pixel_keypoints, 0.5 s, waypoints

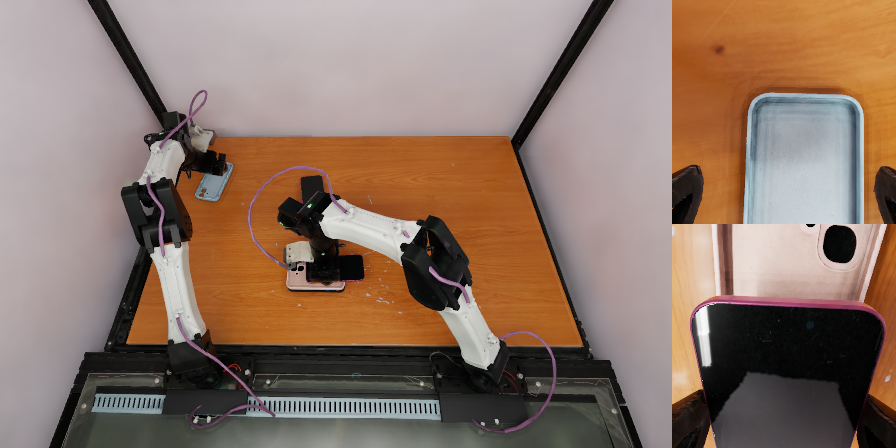R -23 111 862, 5 54 84, -5 -84 55, 71. L -393 -179 1070, 10 6 99, 99 14 -10, 88. Camera 857, -2 -52 -85

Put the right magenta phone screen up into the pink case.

R473532501477589505478547497 L356401500394418500359412501
